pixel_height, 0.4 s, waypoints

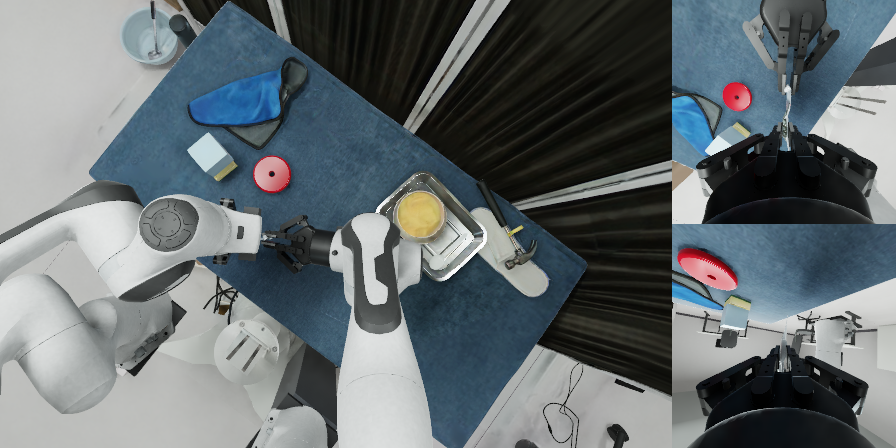R -130 879 12, -93 34 15, -11 11 -99, 10. L -201 828 25, 0 100 0, -10 0 -99, 9. Camera 1035, 2 100 5, 100 -2 0

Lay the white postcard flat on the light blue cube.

R270239157501500500490 L233232207500500500521
